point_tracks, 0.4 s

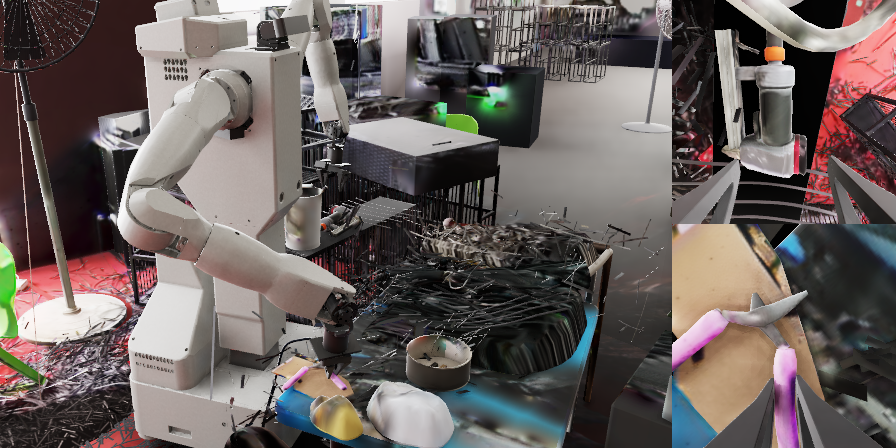R -10 344 1561, -9 82 57, 93 -13 34, 16. L -14 -136 2477, -9 97 21, -87 -18 47, 66. Camera 1381, 0 -94 -34
0: (336.7, 334.8, 1.493)
1: (324.5, 373.7, 1.555)
2: (339.1, 370.5, 1.567)
10: (335.1, 154.7, 2.451)
11: (322.3, 185.4, 2.497)
12: (342.4, 188.9, 2.457)

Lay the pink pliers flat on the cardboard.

0: (336.7, 336.5, 1.494)
1: (327.6, 374.8, 1.558)
2: (335.8, 373.0, 1.566)
10: (335.1, 154.7, 2.452)
11: (322.3, 185.4, 2.497)
12: (342.4, 188.9, 2.457)
